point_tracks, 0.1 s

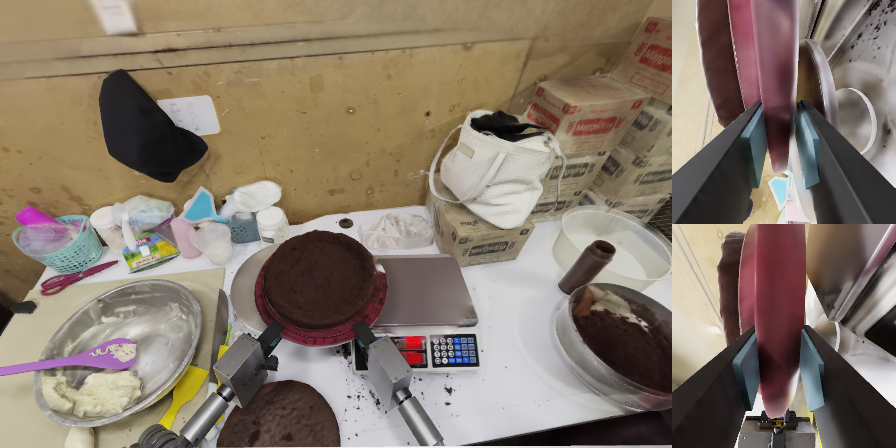R 56 245 727, -47 -58 66, 5 73 68, 25. L -137 246 732, 51 -56 65, -3 75 66, 19. Base. Camera 837, -1 -72 -70
0: (391.6, 379.6, 0.647)
1: (360.8, 326.6, 0.711)
2: (360.8, 336.6, 0.742)
10: (239.0, 376.9, 0.654)
11: (277.1, 335.7, 0.745)
12: (275.5, 326.7, 0.719)
base: (0.000, 0.000, 0.000)

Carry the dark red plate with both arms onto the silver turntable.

0: (385.2, 379.0, 0.649)
1: (355.1, 327.5, 0.717)
2: (355.3, 335.1, 0.741)
10: (233.3, 376.5, 0.656)
11: (271.6, 333.9, 0.743)
12: (270.4, 327.9, 0.725)
